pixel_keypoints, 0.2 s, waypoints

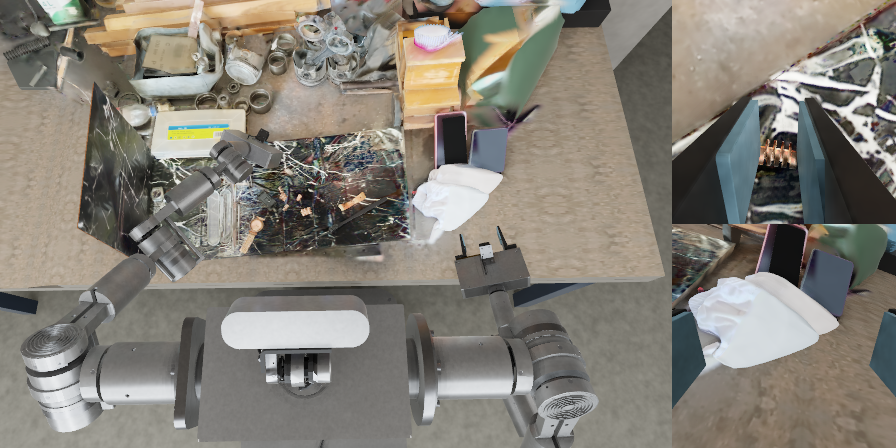R 362 34 1118, -2 -76 65, 95 -23 -23, 82. L -203 -226 1321, 26 -18 95, 88 45 -15, 17. Camera 1207, 0 -32 -95

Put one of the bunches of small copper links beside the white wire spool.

L414388501435389502429384501
